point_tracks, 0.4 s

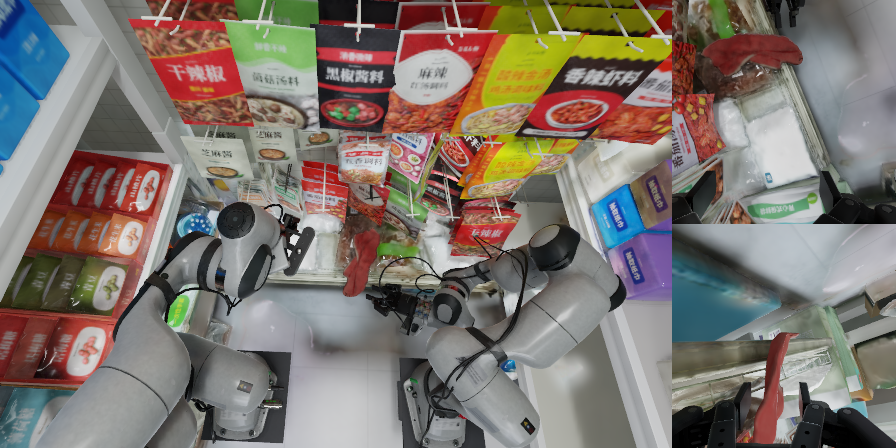R 131 251 1255, -85 -22 48, -52 56 -65, 46. L -132 60 939, 13 20 97, -44 89 -12, 90. Camera 1277, 1 -45 -89
0: (402.2, 303.3, 1.197)
1: (375.5, 286.3, 1.276)
2: (367.5, 298.6, 1.233)
10: (274.8, 239.2, 0.823)
11: (278.9, 263.9, 0.933)
12: (297.1, 228.1, 0.946)

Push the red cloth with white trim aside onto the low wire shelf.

0: (401.4, 303.7, 1.196)
1: (374.6, 286.9, 1.274)
2: (366.7, 298.9, 1.233)
